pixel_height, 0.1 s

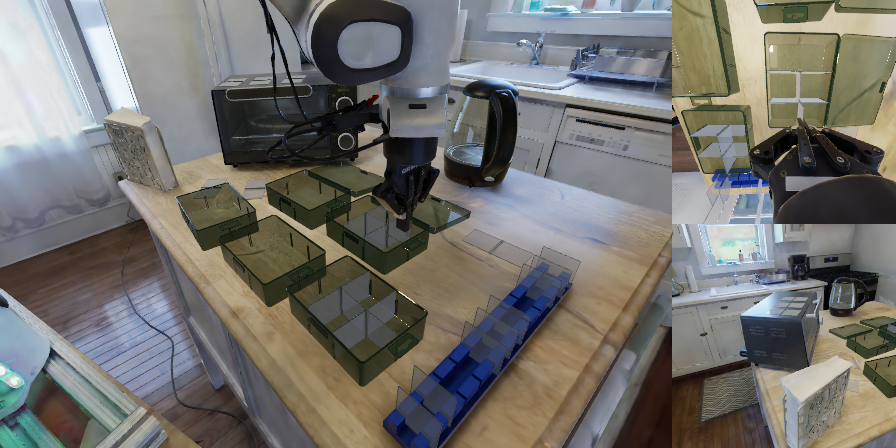R 100 310 480, 1 100 0, 77 -1 64, 2. Camera 384, -2 54 84, 100 4 0

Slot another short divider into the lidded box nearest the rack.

R404224071500500500499
